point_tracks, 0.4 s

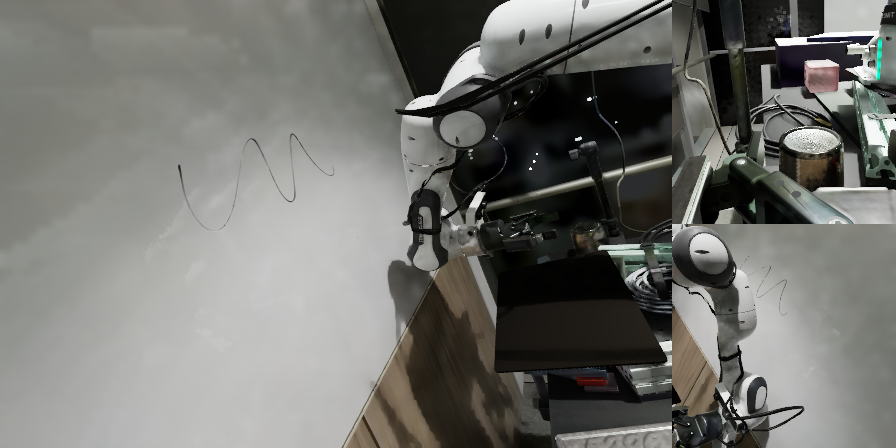R 508 -1 748, 72 -23 -65, -52 44 -73, 89. Camera 444, -43 -88 -18
0: (502.7, 234.2, 0.826)
1: (558.6, 213.5, 0.787)
2: (557.4, 234.5, 0.708)

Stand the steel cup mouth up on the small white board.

0: (506.9, 227.0, 0.818)
1: (564.6, 208.0, 0.779)
2: (562.9, 227.3, 0.700)
